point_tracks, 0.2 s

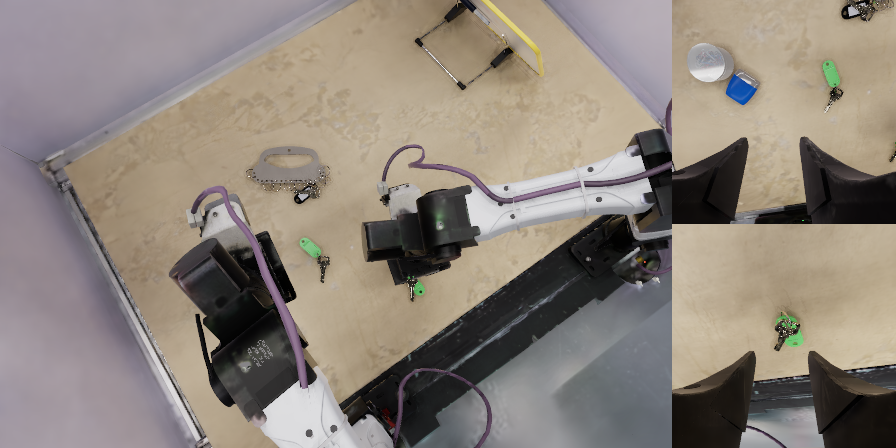R 139 88 760, -3 21 98, 95 -29 9, 46. L -117 84 611, -23 -29 93, 91 -40 10, 46. Camera 809, 0 -24 -97
0: (428.0, 264.0, 0.643)
1: (395.1, 277.5, 0.757)
2: (428.9, 266.5, 0.763)
10: (260.9, 323.2, 0.499)
11: (276.9, 272.2, 0.614)
12: (235.2, 290.9, 0.607)

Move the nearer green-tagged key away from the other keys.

0: (424.6, 266.3, 0.672)
1: (395.6, 278.8, 0.787)
2: (428.0, 267.2, 0.791)
10: (261.0, 323.4, 0.499)
11: (277.0, 272.4, 0.614)
12: (235.4, 291.0, 0.608)
